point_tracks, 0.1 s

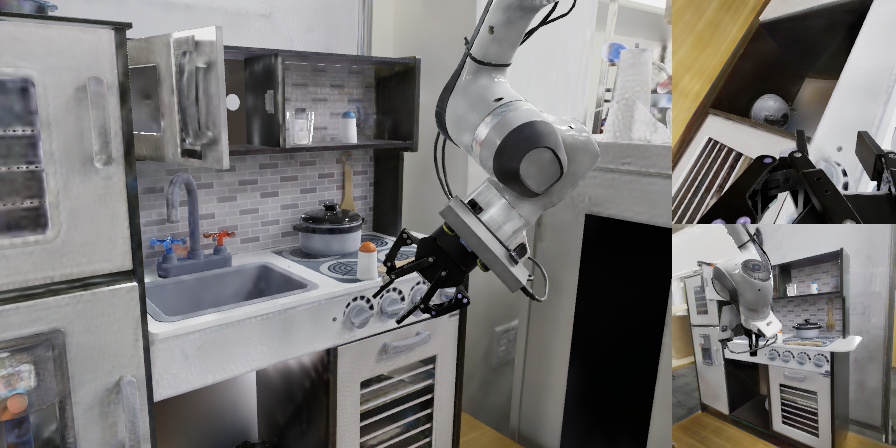R 79 116 778, -71 67 22, -67 -74 7, 46. Camera 273, 0 -98 -21
0: (454.0, 250.1, 0.751)
1: (406.5, 322.0, 0.776)
2: (375.4, 287.7, 0.780)

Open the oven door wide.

0: (465.7, 268.6, 0.769)
1: (412.2, 331.5, 0.802)
2: (385.9, 294.8, 0.808)
